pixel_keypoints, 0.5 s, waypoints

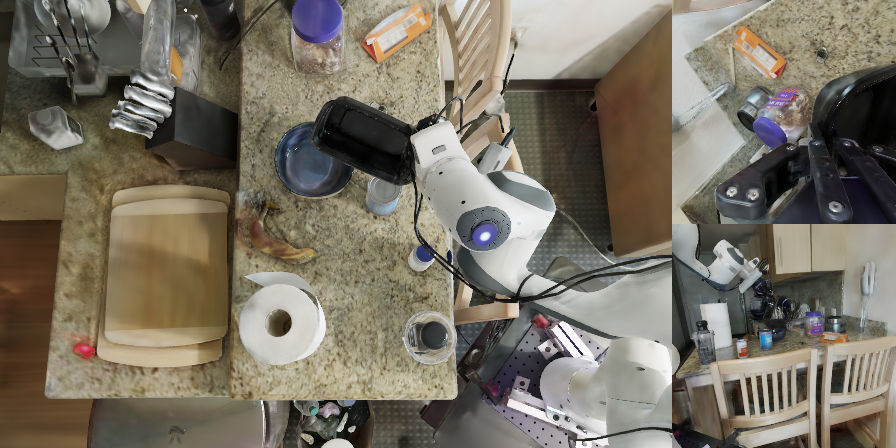R 139 -169 1013, -17 -51 84, -42 81 41, 8. Camera 1253, -1 -22 -98

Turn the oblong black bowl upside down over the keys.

R591364537583299514578314518
